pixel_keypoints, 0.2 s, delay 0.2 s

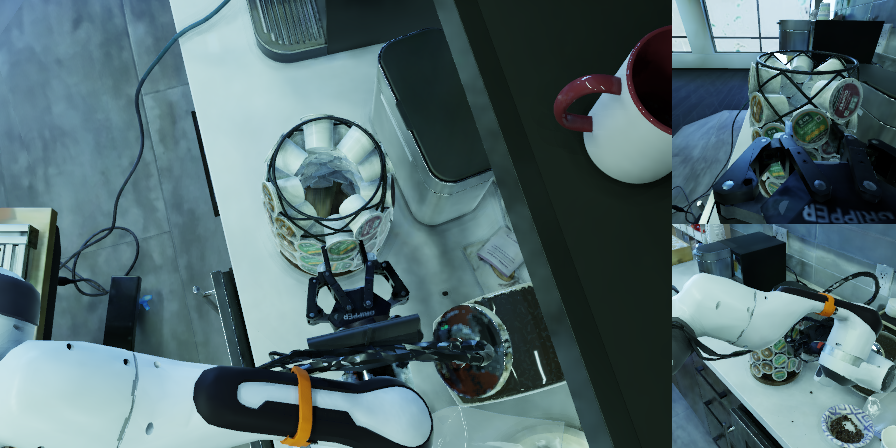R 10 37 972, -23 -86 46, 97 -21 8, 48. Camera 1157, 0 -27 -96

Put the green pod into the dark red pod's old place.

R528659500474550499539528501
